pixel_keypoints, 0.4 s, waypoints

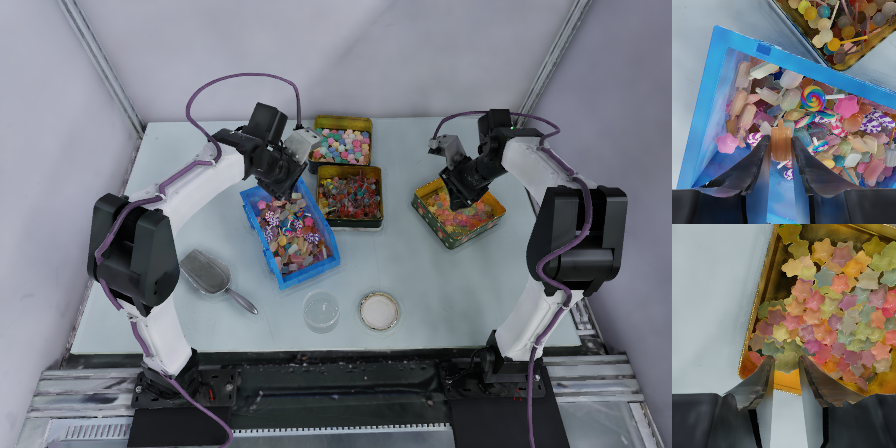R 281 -51 920, -34 26 91, 67 -61 42, 18. L -113 -72 888, 32 10 94, 73 60 -32, 13. Camera 859, 1 -53 -85

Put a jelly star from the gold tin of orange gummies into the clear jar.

R656444496617475500622467492 L435475433464494444457486440
